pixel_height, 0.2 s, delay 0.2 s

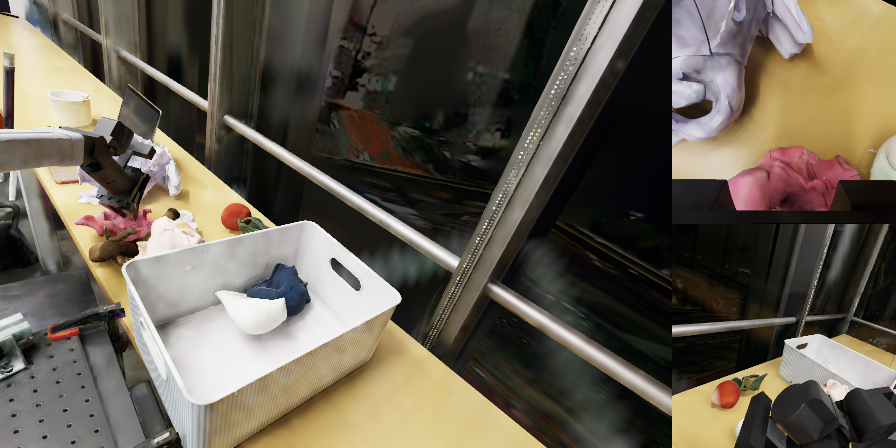R -398 518 758, 9 77 63, 99 1 -15, 25. Camera 560, 11 49 87, 97 -22 0

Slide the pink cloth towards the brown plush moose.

R127219037497500500500
